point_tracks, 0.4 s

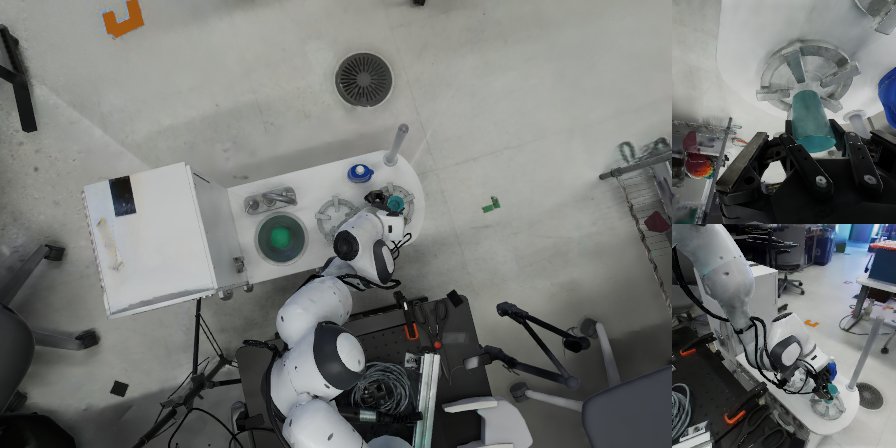R 171 -57 1428, 43 -32 84, -66 -75 6, 48. Camera 1503, -1 -7 -100
0: (380.4, 216.9, 1.327)
1: (403.0, 213.0, 1.426)
2: (387.3, 195.5, 1.430)

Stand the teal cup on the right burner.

0: (380.0, 217.1, 1.338)
1: (397.7, 208.2, 1.439)
2: (391.3, 201.2, 1.441)
